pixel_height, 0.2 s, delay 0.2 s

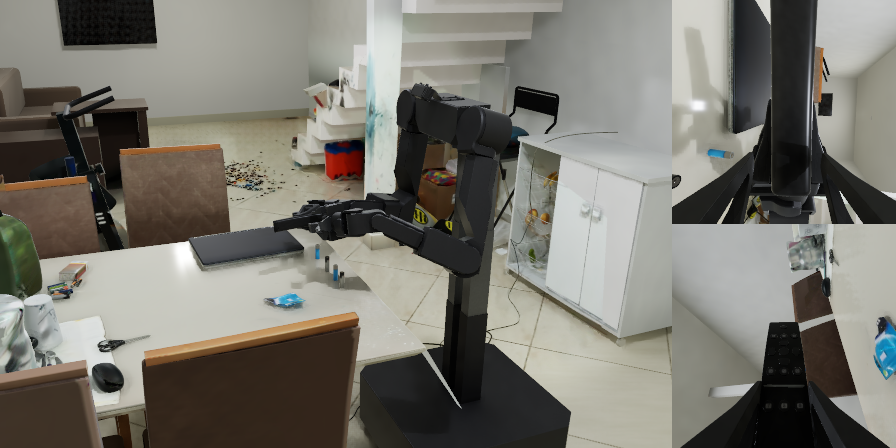R -108 638 1773, -61 -8 -79, 11 98 -19, 35. L -58 631 1753, -69 22 69, -11 -97 21, 52. Camera 813, 0 34 94, 100 0 0

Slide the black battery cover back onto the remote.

R296222166511501505465 L319221185501502501501
